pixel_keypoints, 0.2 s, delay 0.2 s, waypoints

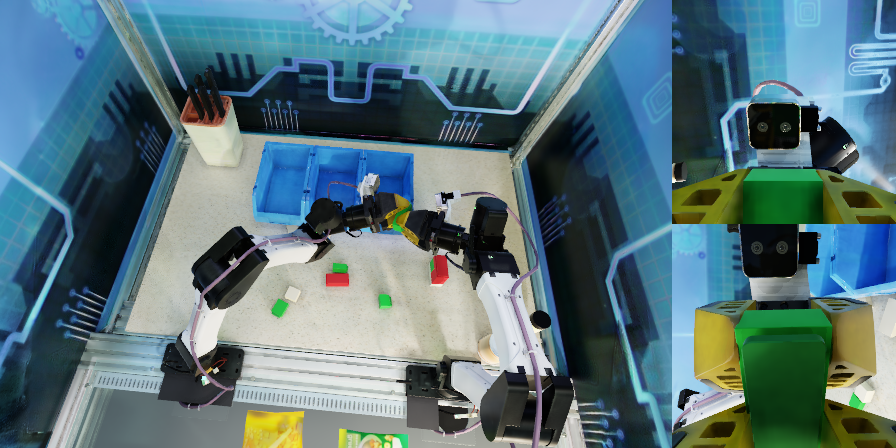R 146 1 801, -88 -27 40, 26 42 87, 31. L 158 -36 816, 96 -19 -18, -25 -42 -87, 31. Camera 980, 1 -46 -89

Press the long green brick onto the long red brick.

R619523500565498517565503484 L517492503566466492569488512
